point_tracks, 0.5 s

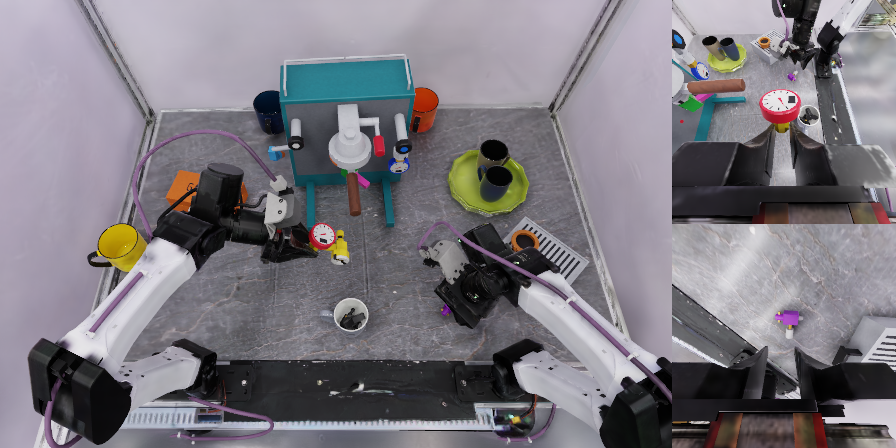R 262 177 907, -22 34 91, 67 -62 40, 42. L -43 39 803, 95 15 27, 0 88 -48, 20. Camera 952, -2 -49 -87
0: (497.5, 300.3, 0.798)
1: (456.1, 322.0, 0.895)
2: (473.2, 300.6, 0.920)
10: (244.7, 235.8, 0.771)
11: (311.5, 255.5, 0.794)
12: (312.2, 235.6, 0.813)

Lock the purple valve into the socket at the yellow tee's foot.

0: (498.3, 299.7, 0.802)
1: (459.6, 320.4, 0.902)
2: (477.7, 299.3, 0.924)
10: (244.7, 235.8, 0.771)
11: (311.7, 250.4, 0.799)
12: (312.0, 240.4, 0.808)
